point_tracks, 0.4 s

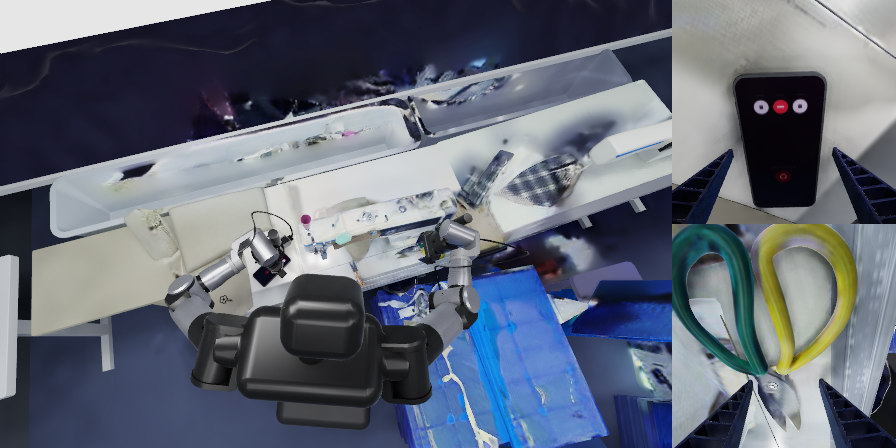R 351 116 1363, -19 27 94, 14 96 -24, 64. L -260 172 1334, 0 33 94, 73 65 -22, 97. Camera 1338, 1 -33 -95
0: (432.7, 245.6, 1.250)
1: (417.2, 241.8, 1.373)
2: (421.1, 261.2, 1.353)
10: (267.2, 259.2, 1.221)
11: (282.7, 275.5, 1.321)
12: (263.4, 256.2, 1.347)

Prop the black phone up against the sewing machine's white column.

0: (432.6, 245.5, 1.250)
1: (417.1, 241.6, 1.373)
2: (421.1, 261.2, 1.353)
10: (267.2, 259.2, 1.221)
11: (282.7, 275.4, 1.321)
12: (263.4, 256.2, 1.347)
